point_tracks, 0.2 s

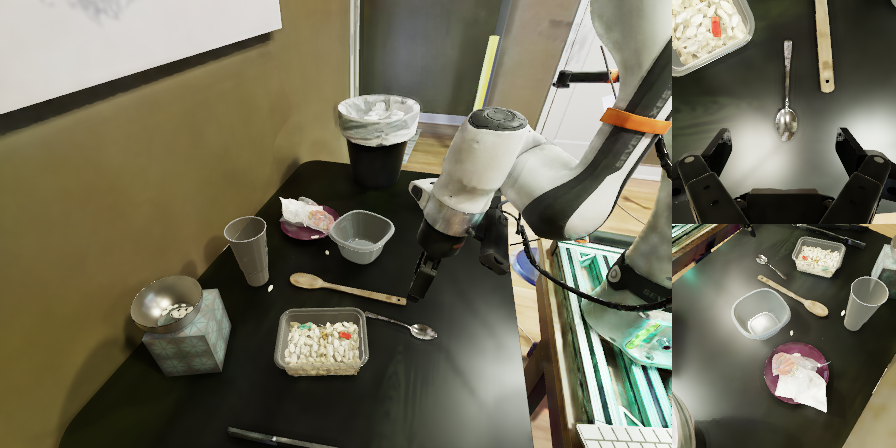R 161 119 645, -14 75 65, 41 -55 73, 89. Camera 641, -4 -80 -60
0: (438.2, 240.8, 0.567)
1: (410.5, 304.3, 0.605)
2: (423.2, 266.4, 0.685)

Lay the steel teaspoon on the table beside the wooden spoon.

0: (440.1, 238.0, 0.566)
1: (413.3, 301.7, 0.606)
2: (425.6, 263.7, 0.684)
